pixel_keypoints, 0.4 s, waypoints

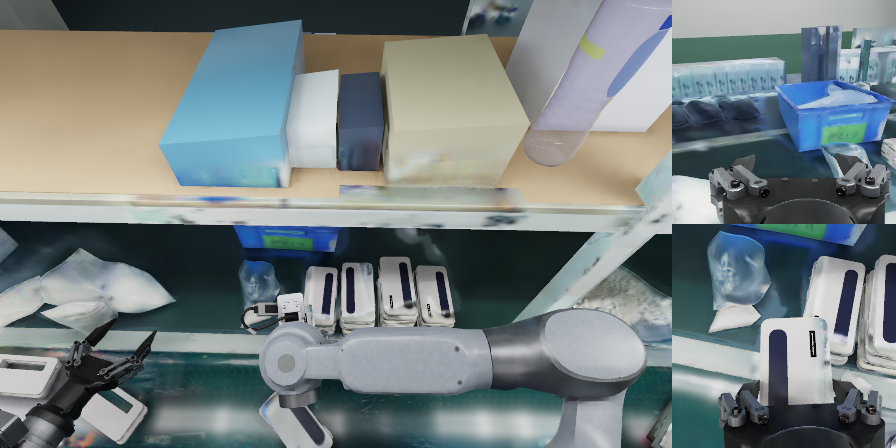R -81 258 749, -7 25 97, 98 -16 11, 80. L -395 201 667, 25 -57 78, 97 21 -15, 90. Camera 869, 0 -59 -81

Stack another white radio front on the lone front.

R461759429444755429469730441
